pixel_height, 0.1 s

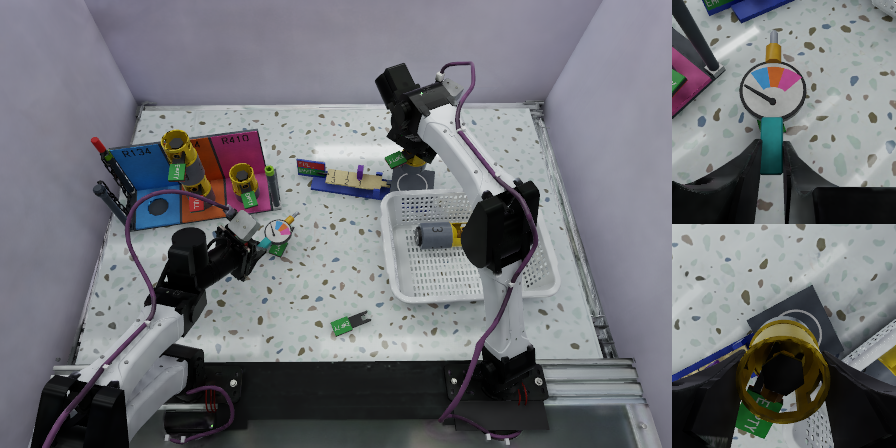R 183 792 638, 38 77 51, 78 2 -63, 56. L -162 863 426, 60 38 71, 76 1 -65, 18. Camera 967, 0 87 49, 100 0 0

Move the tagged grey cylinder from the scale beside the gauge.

R412141217499494498487 L259247103500500500482
